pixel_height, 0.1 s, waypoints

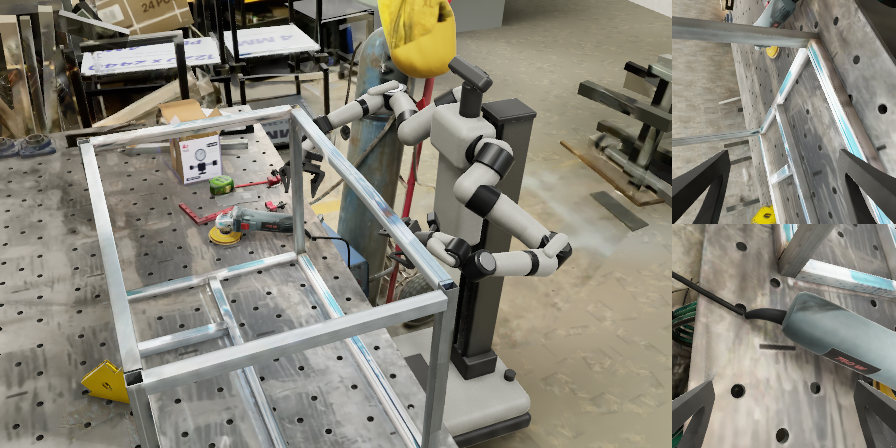R -112 1106 1796, -6 62 -78, -88 -40 -26, 87. L 133 1001 1376, -75 39 53, 40 91 -11, 68. Camera 1217, 0 56 83, 100 0 0

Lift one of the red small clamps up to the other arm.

R297190116499520488498 L380244206513501496499
